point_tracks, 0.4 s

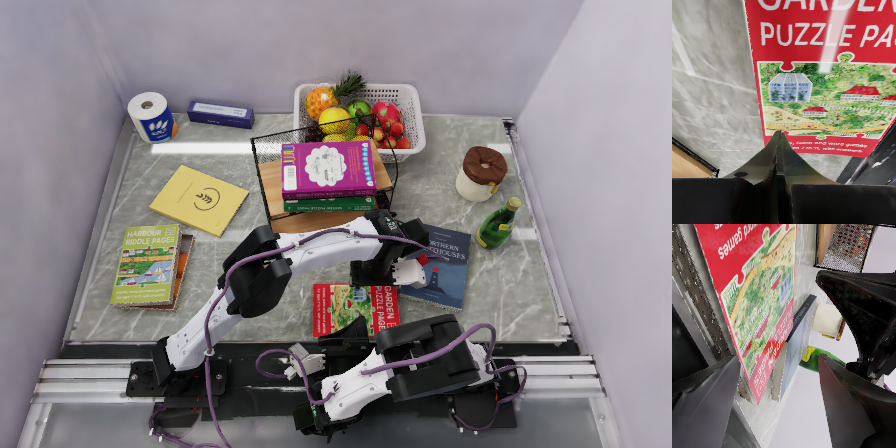R 45 233 936, -3 -62 79, 0 -79 -62, 65. L 47 135 983, -3 50 86, 3 86 -50, 0. Camera 973, 3 -51 -86
0: (361.2, 381.8, 0.841)
1: (356.1, 343.8, 0.962)
2: (357.4, 319.0, 0.910)
10: (360.9, 260.5, 0.879)
11: (356.9, 287.4, 0.978)
12: (356.5, 279.2, 0.988)

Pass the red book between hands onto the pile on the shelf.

0: (361.2, 381.9, 0.841)
1: (356.0, 344.6, 0.962)
2: (357.5, 319.5, 0.911)
10: (360.9, 262.3, 0.879)
11: (356.3, 289.7, 0.976)
12: (355.9, 281.5, 0.986)
